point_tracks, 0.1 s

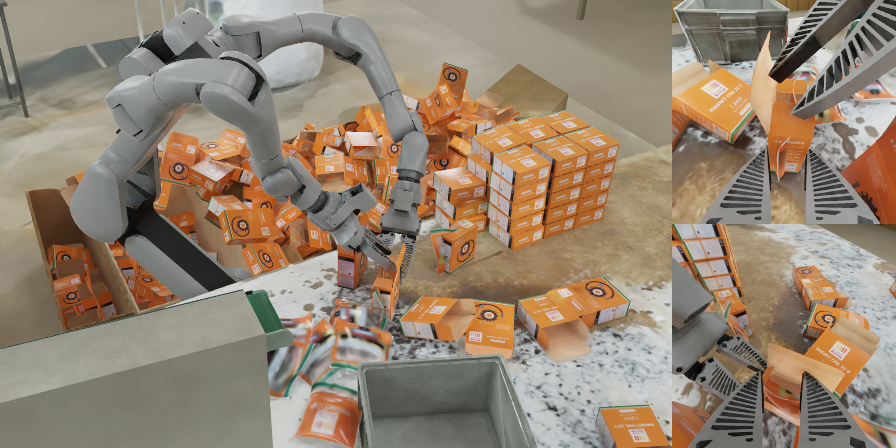R 123 82 1879, 67 54 51, 18 55 -81, 51. L 134 128 1960, -20 96 -21, -98 -18 13, 48. Camera 1270, 0 -83 -56
0: (354.7, 231.8, 1.817)
1: (384.7, 250.1, 1.908)
2: (391.8, 267.9, 1.850)
10: (399.3, 229.3, 1.985)
11: (376.8, 273.6, 1.965)
12: (404.0, 278.7, 1.956)

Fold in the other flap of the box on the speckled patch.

0: (353.5, 234.9, 1.816)
1: (383.5, 253.1, 1.907)
2: (390.6, 271.0, 1.849)
10: (399.3, 229.3, 1.986)
11: (377.0, 273.6, 1.965)
12: (403.7, 278.6, 1.956)
